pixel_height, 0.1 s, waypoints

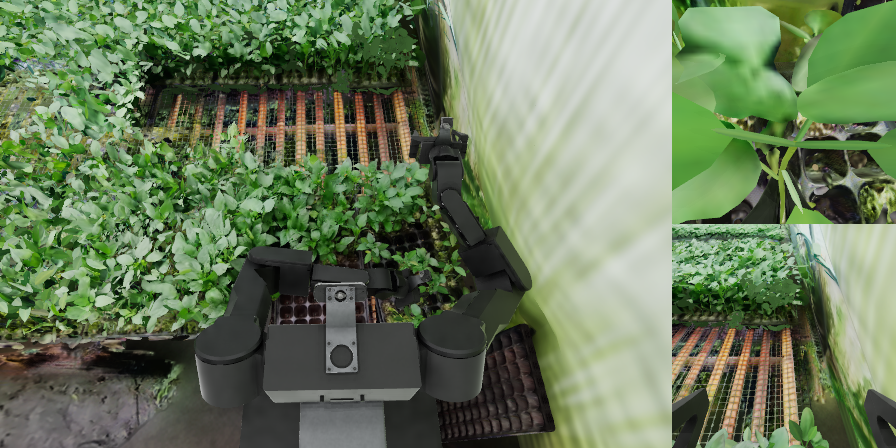R 261 809 794, -1 21 98, 100 -1 1, 99. L 250 1113 456, 81 59 5, 6 0 -100, 3. Camera 1218, -1 85 53, 100 1 0

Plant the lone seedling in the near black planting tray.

R434134410500500500500 L427286145502499498497
